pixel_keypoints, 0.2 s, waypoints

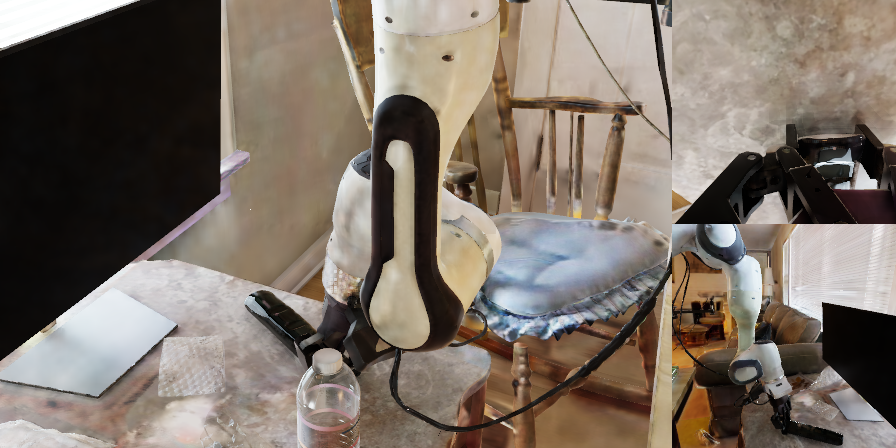R 3 191 1072, -14 74 66, -84 27 -48, 47. Camera 702, 0 -87 -49

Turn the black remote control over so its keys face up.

R515626499509714490492726508
